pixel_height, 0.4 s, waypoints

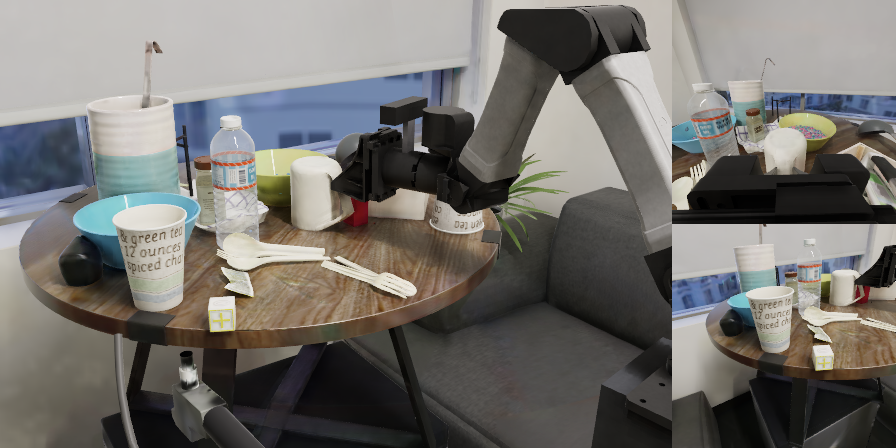R 8 330 1024, -82 1 58, 58 1 82, 19. Camera 405, 0 36 93, 100 0 0

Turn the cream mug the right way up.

R375156159505506451481
